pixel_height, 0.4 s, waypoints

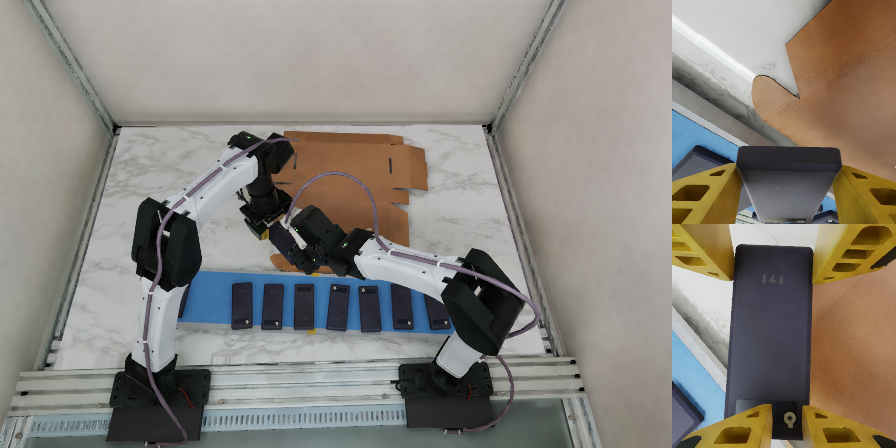R -50 871 432, -42 80 43, 70 -1 71, 15. L -114 872 486, 13 98 -16, 74 2 68, 45. Camera 977, 3 87 50, 100 -4 0

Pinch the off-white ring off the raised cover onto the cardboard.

R301251099500499500494 L275229106501500500455
